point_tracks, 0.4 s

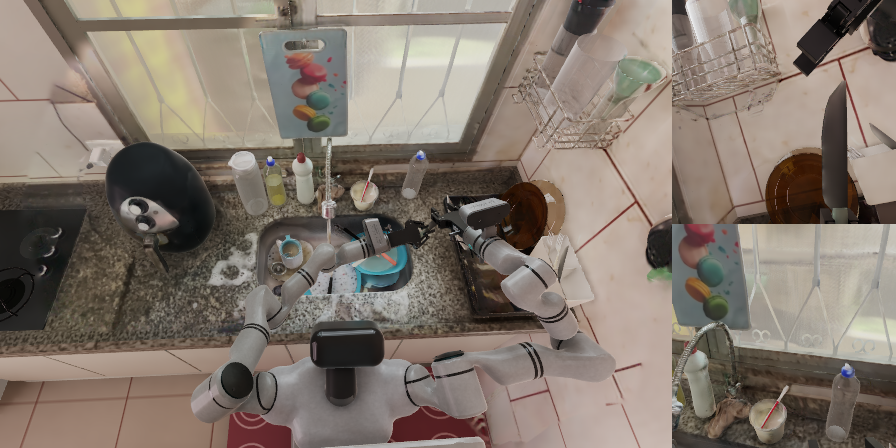R 281 -36 948, -25 -43 86, 95 -26 15, 43. L 277 16 1076, 95 -27 14, 30 92 -24, 12. Camera 1150, 0 -53 -85
0: (469.7, 231.1, 0.844)
1: (432.5, 213.5, 0.944)
2: (454.5, 207.3, 0.953)
10: (391.7, 240.4, 1.059)
11: (431.3, 234.3, 1.072)
12: (427.4, 224.3, 1.079)

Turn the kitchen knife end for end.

0: (469.3, 233.2, 0.841)
1: (431.8, 217.1, 0.942)
2: (454.2, 210.3, 0.951)
10: (392.0, 240.6, 1.058)
11: (429.6, 232.0, 1.081)
12: (429.6, 226.6, 1.069)
